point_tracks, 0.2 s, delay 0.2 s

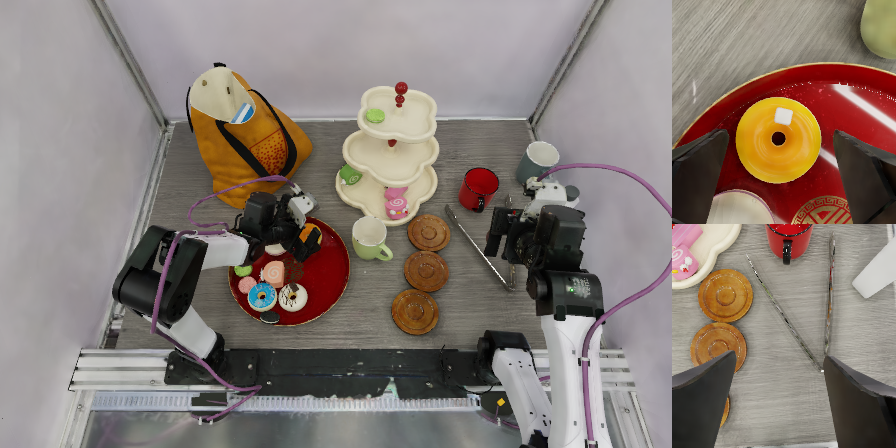R 347 25 818, 9 -42 90, 100 7 -6, 71. L -71 24 1047, 69 -15 71, 58 69 -43, 86. Camera 961, -2 -50 -87
0: (530.6, 267.7, 0.710)
1: (486.7, 235.0, 0.821)
2: (533.5, 238.2, 0.815)
10: (270.2, 241.7, 0.962)
11: (319.8, 248.3, 1.024)
12: (296.8, 219.2, 1.070)

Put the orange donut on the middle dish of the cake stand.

0: (530.6, 267.6, 0.710)
1: (486.4, 235.1, 0.821)
2: (533.6, 238.2, 0.815)
10: (271.0, 244.0, 0.973)
11: (320.3, 249.2, 1.035)
12: (297.2, 220.3, 1.079)
